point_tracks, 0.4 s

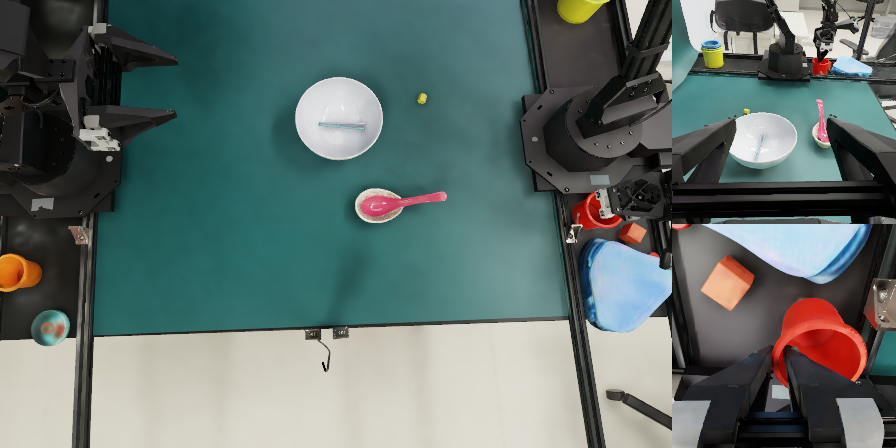R 485 -26 728, 0 19 98, -99 10 -2, 6. L -211 -171 533, 100 -5 8, 6 97 -25, 68. Camera 764, 0 -19 -98
0: (675.3, 189.9, 0.611)
1: (627.9, 208.1, 0.729)
2: (613.0, 209.6, 0.728)
10: (66.4, 88.7, 0.523)
11: (165.7, 118.4, 0.522)
12: (168.1, 56.1, 0.544)

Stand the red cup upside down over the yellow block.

0: (698.3, 181.9, 0.570)
1: (642.4, 203.0, 0.688)
2: (630.2, 204.1, 0.687)
10: (66.4, 88.7, 0.523)
11: (165.7, 118.4, 0.522)
12: (168.1, 56.0, 0.543)
